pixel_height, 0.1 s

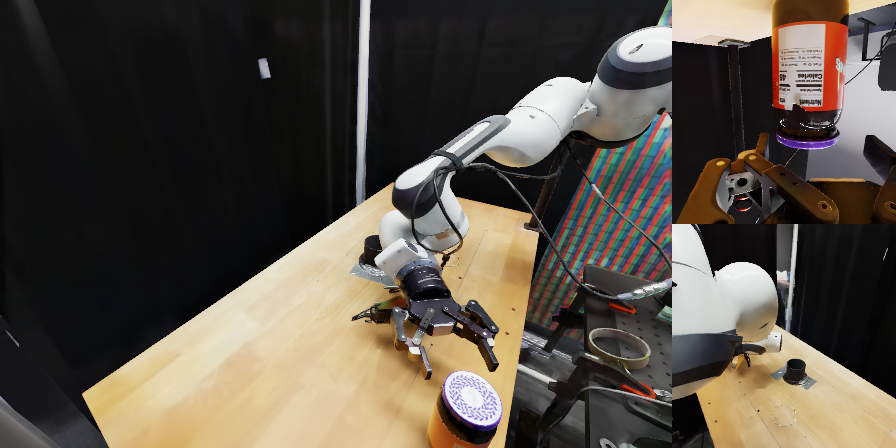R 163 352 212, 10 10 -99, 100 -2 10, 84. Camera 478, -1 50 87, 100 1 0

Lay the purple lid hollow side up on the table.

R462374129497501502500
